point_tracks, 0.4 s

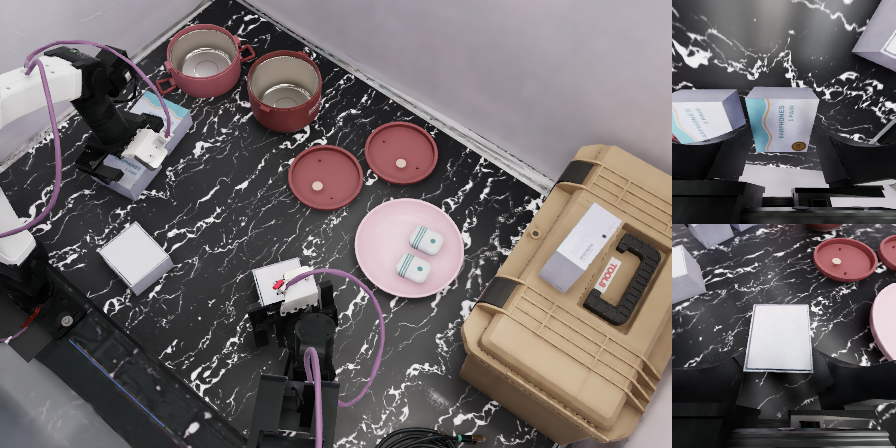R -87 137 1165, -32 -63 70, 94 -27 19, 86. L -401 -118 1265, 23 58 78, -47 77 -43, 91. Camera 1131, 3 -45 -89
0: (306.0, 355.9, 1.081)
1: (256.4, 311.7, 1.155)
2: (314.7, 293.7, 1.175)
10: (90.8, 116.7, 1.172)
11: (105.4, 183.4, 1.242)
12: (141.2, 140.5, 1.289)

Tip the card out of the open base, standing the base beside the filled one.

0: (306.1, 356.6, 1.081)
1: (259.1, 311.6, 1.157)
2: (313.0, 295.1, 1.175)
10: (78.7, 92.4, 1.112)
11: (95.6, 163.8, 1.182)
12: (133.6, 118.5, 1.229)
